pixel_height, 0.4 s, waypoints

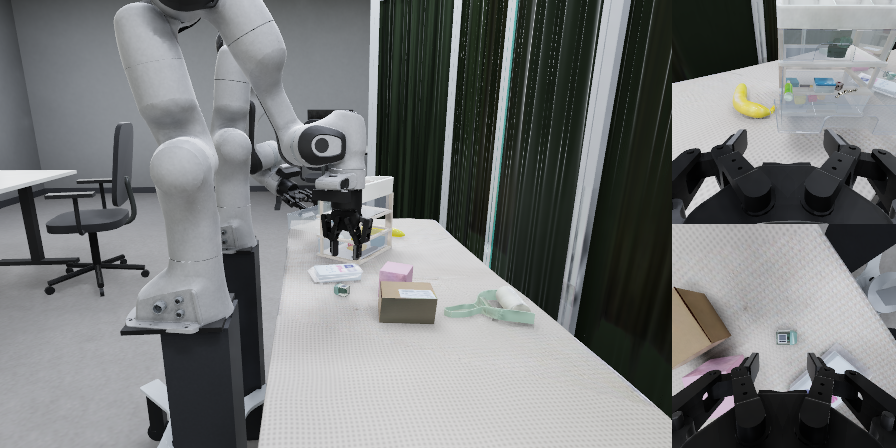R 24 329 971, -1 100 -9, -83 4 56, 54. L -85 336 1507, 76 41 -51, -56 0 -83, 85. Camera 440, 0 26 97, 100 0 0

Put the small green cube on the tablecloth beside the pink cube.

R343251113501499501501 L313207103500500500501
